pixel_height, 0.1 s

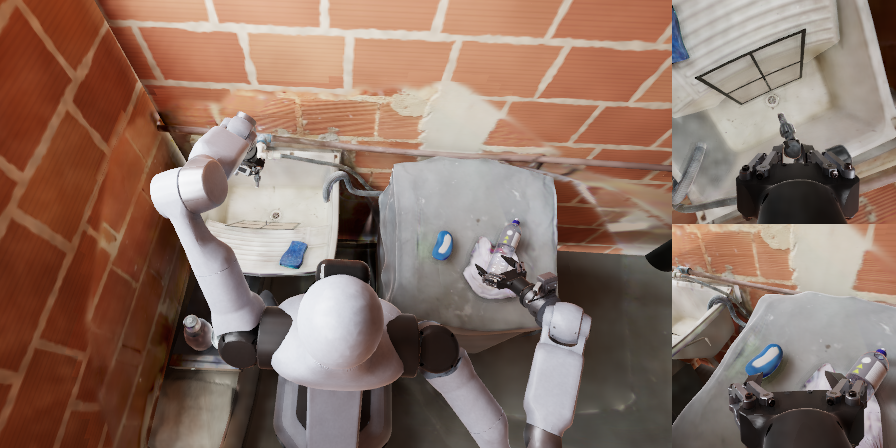R 483 1062 430, -27 56 78, 95 1 32, 90. L -266 1071 769, -4 95 30, -91 -16 39, 26. Camera 1220, 1 89 46, 100 -1 0

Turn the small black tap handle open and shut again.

L255170149502452485474
